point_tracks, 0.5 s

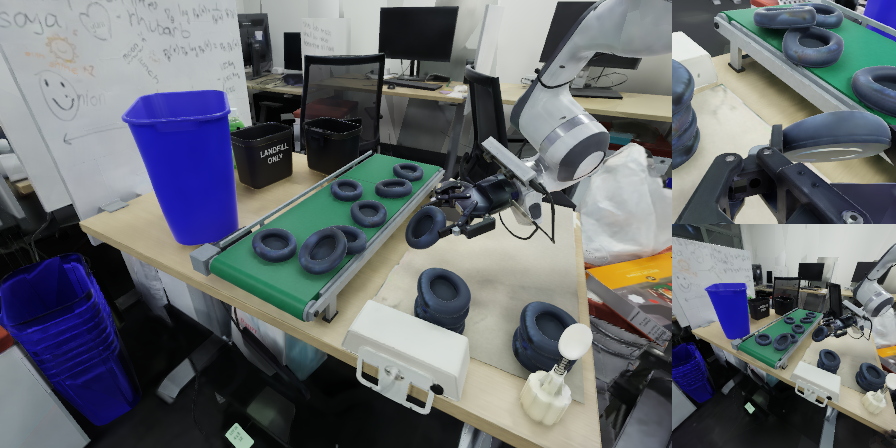R 198 -5 692, -92 39 4, -24 -65 72, 76. Camera 465, 0 -85 -53
0: (485.7, 198.6, 0.687)
1: (442.4, 237.0, 0.658)
2: (421.6, 207.3, 0.726)

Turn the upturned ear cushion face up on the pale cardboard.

0: (478.2, 211.6, 0.704)
1: (436.1, 244.3, 0.667)
2: (418.5, 225.1, 0.729)
